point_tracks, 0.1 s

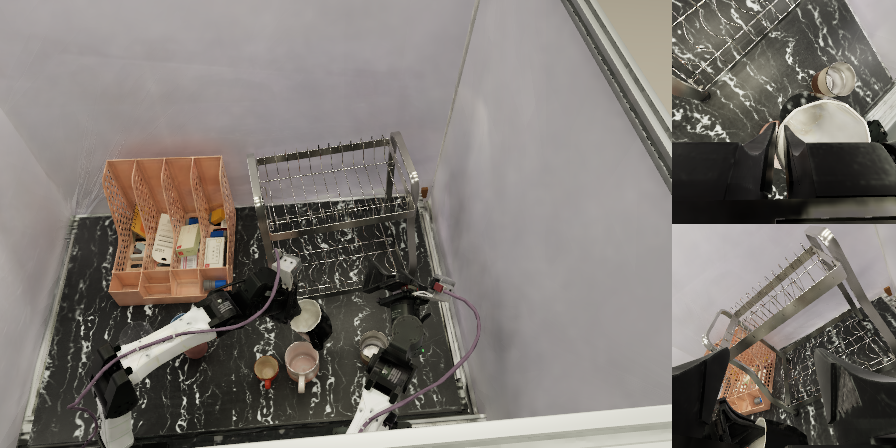R 114 96 1164, -2 -89 46, 75 29 59, 89. L -96 204 1312, 58 -5 82, 79 29 -54, 6. Camera 1419, 0 -57 -82
0: (392.4, 322.4, 1.109)
1: (370.9, 262.1, 1.132)
2: (405.9, 274.2, 1.196)
10: (262.6, 317.4, 1.214)
11: (300.6, 309.8, 1.305)
12: (292.5, 305.8, 1.319)

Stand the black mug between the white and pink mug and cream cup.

0: (400.5, 321.6, 1.109)
1: (383.3, 261.3, 1.150)
2: (421.3, 278.6, 1.197)
10: (285.0, 317.6, 1.220)
11: (315.5, 313.8, 1.320)
12: (309.3, 309.8, 1.329)
